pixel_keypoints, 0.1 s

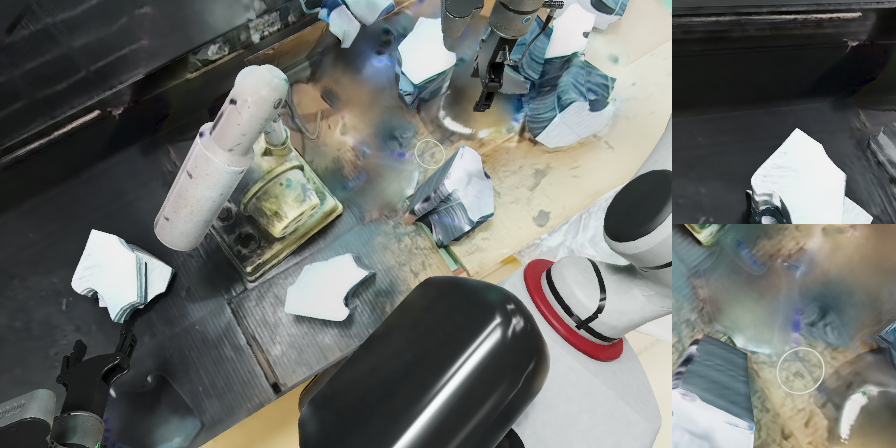R 234 -222 775, -1 37 93, 4 -93 37, 61. L -333 169 678, -20 -51 83, 94 -33 3, 62. Camera 893, 0 -21 -98

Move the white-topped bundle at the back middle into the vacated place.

R654190505641302510628237505 L248782500297661500240692500
